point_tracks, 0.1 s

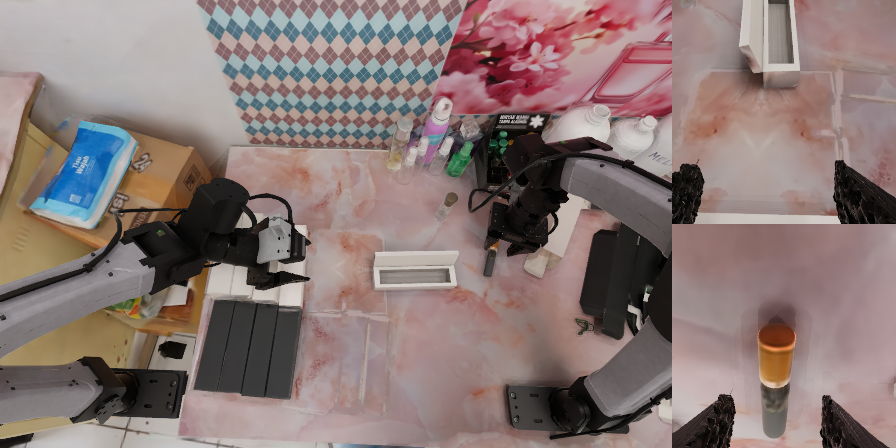R 332 48 721, -7 59 81, 94 31 -14, 45. L -59 64 626, 81 22 55, 0 93 -38, 65. Camera 728, -1 -37 -93
0: (528.6, 211.2, 0.625)
1: (482.7, 242.5, 0.726)
2: (514.6, 252.5, 0.717)
10: (238.1, 247.7, 0.560)
11: (302.1, 284.2, 0.610)
12: (303.8, 237.7, 0.642)

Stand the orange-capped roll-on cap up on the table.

0: (530.0, 210.8, 0.618)
1: (483.5, 244.4, 0.716)
2: (515.2, 254.6, 0.707)
10: (238.2, 248.0, 0.561)
11: (302.2, 284.5, 0.610)
12: (303.8, 237.8, 0.643)
